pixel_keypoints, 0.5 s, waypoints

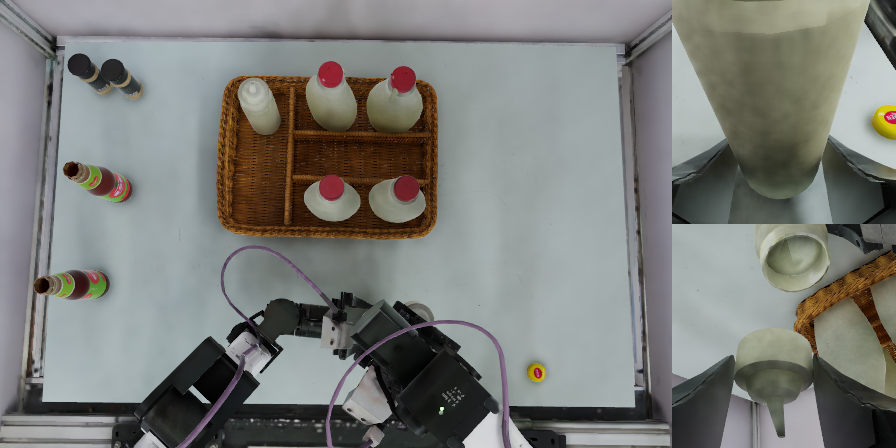R 113 147 774, -5 2 100, -81 -59 -2, 55. L 73 185 958, 99 11 6, -11 99 -12, 58. Camera 1008, 0 -11 -99

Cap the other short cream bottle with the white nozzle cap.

R585675488585666490549633489 L480639512542679512547630508
